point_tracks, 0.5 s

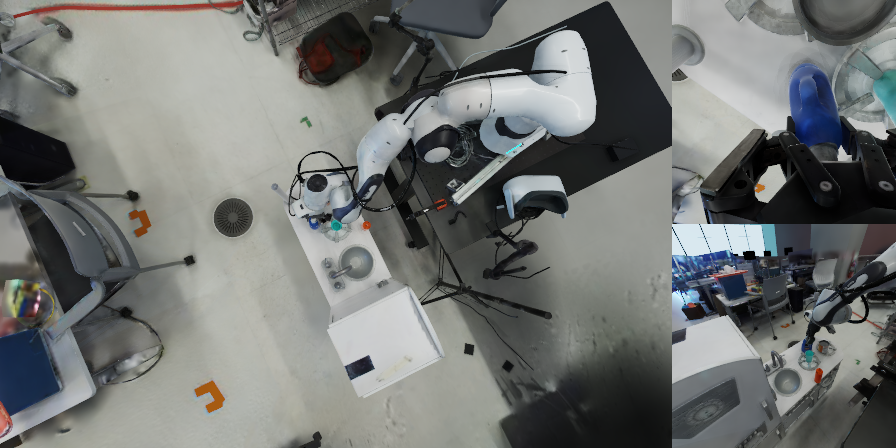R -94 -14 1437, -9 36 93, 95 32 -3, 45. Camera 1511, 0 -9 -100
0: (314.8, 209.7, 1.326)
1: (306.8, 218.3, 1.438)
2: (321.1, 223.2, 1.436)

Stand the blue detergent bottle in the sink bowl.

0: (315.7, 210.6, 1.260)
1: (311.8, 221.1, 1.373)
2: (317.6, 223.1, 1.372)
